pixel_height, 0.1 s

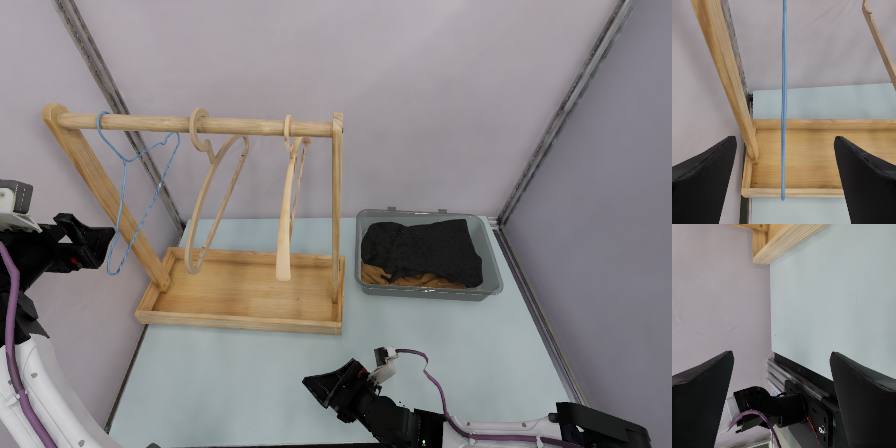R -30 739 209, -67 28 69, 38 93 0, 80. L -432 427 371, 6 12 99, 100 0 -6, 79. Camera 887, 1 74 67, 100 -1 0

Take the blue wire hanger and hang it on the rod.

done
